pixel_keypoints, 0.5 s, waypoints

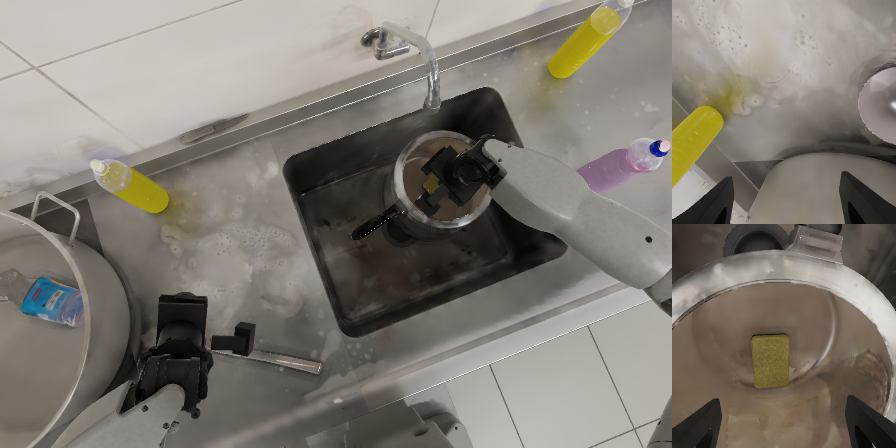R 230 -88 969, -13 13 98, -70 -72 0, 69. L -243 144 712, -25 -21 94, -14 97 17, 58. Camera 1197, 0 -16 -99

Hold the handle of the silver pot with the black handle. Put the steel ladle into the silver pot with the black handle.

R607493522581513524561463493 L436724598435708586440643592
